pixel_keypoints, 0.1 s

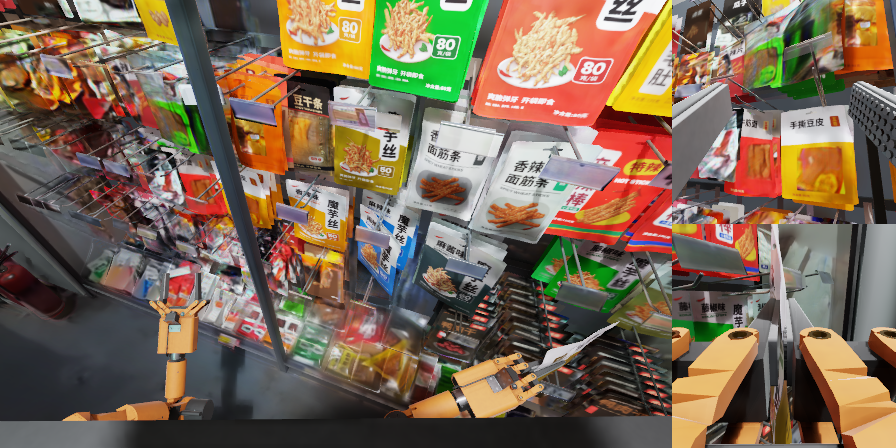R 418 266 614, 94 -33 7, 29 68 -67, 2. L -392 126 815, -1 -99 15, 100 -1 1, 72. Base. Camera 763, 0 -70 -71

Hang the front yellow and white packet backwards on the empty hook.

R660736511714699503720712510 L345646500366573500329574500 B500500500
